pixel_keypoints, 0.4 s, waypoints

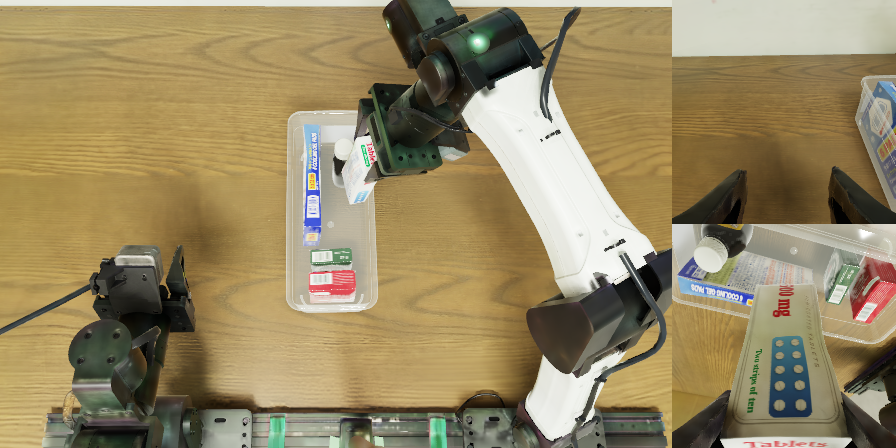R 40 -82 695, -44 32 84, 22 95 -24, 49. L -219 40 704, -1 -79 61, 100 0 1, 40. Camera 893, 1 -32 -95

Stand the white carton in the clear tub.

R571342535518381531527449527 L307679500349548500305548500
